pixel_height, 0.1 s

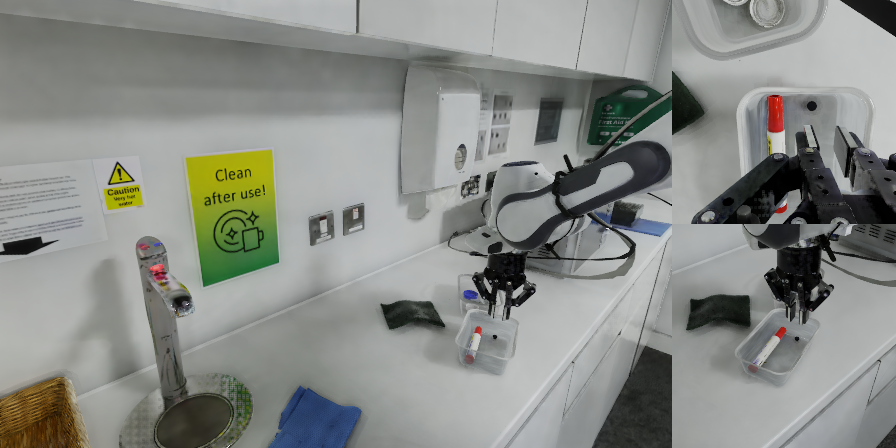R 366 447 740, 2 100 5, 86 0 -50, 20. Camera 523, 0 30 95, 100 1 0

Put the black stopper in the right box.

R497326043500500500499
